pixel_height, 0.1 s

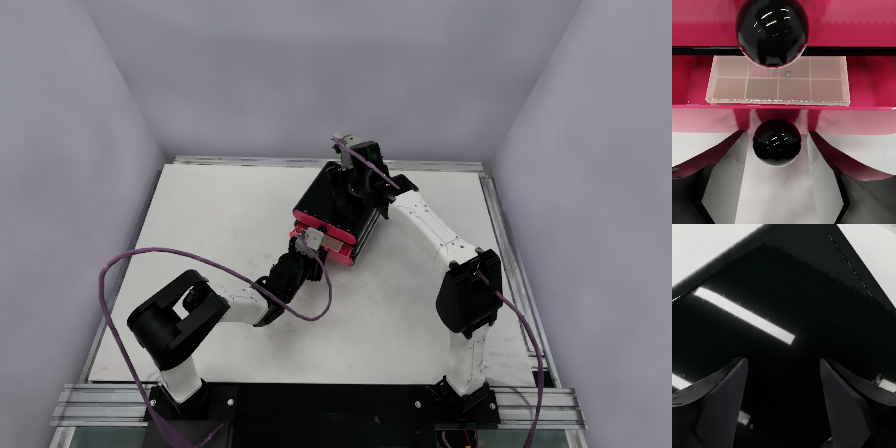R 45 734 586, -36 63 68, 88 0 47, 53. L -30 851 463, 41 29 86, 90 0 -43, 47. Camera 938, 2 84 55, 100 -3 0

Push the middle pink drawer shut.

R345195194496500499499 L320246094506503497501
